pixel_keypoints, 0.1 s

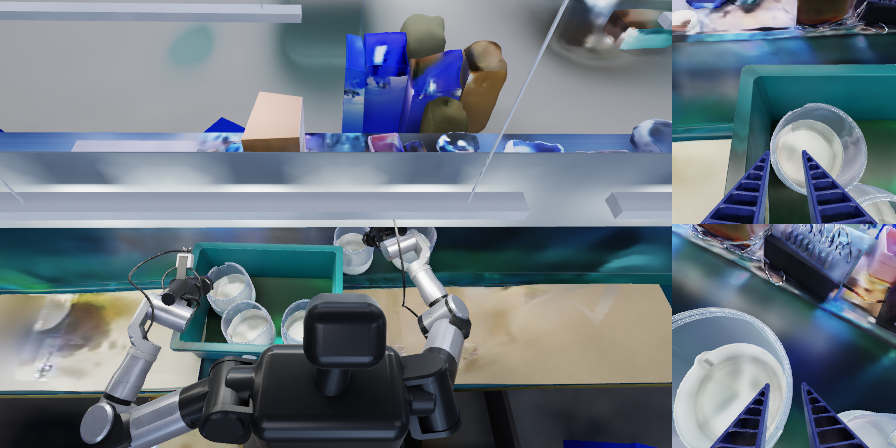R 130 24 1491, -32 -19 93, 84 -50 19, 31. L -434 169 1248, -1 -24 97, 100 0 1, 32. Camera 1416, 2 -57 -82

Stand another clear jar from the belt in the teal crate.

R546519508526515507539503508 L354600500375578500359578500
